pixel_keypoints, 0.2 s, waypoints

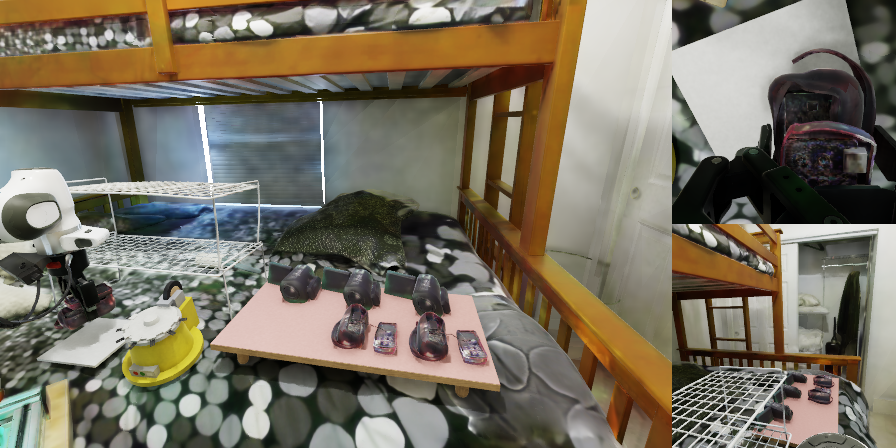R -597 212 793, 6 94 33, -84 -14 53, 72. Camera 509, -2 -95 -30

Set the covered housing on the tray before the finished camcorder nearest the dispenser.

R234541467256615482246607455
